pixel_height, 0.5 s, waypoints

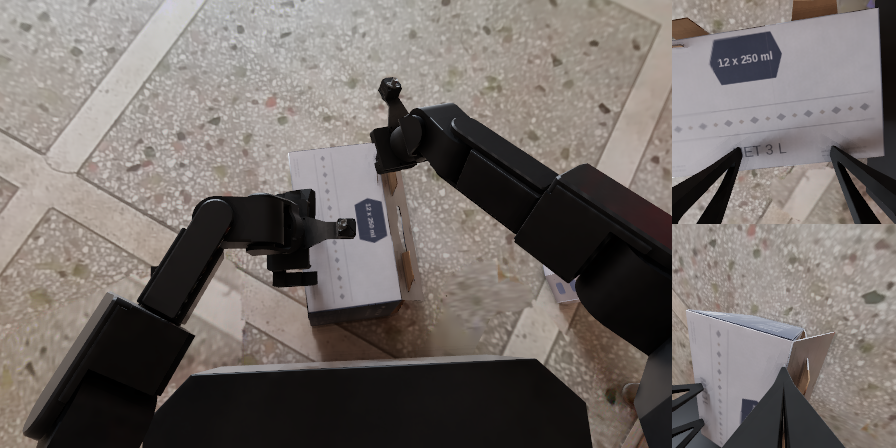R 104 781 304, -33 94 7, 90 30 32, 0. L -15 778 155, 35 93 3, 3 2 -100, 98. Camera 950, 3 97 24, 100 -4 0

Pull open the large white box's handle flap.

R399168138503499492500 L310250165498502501502
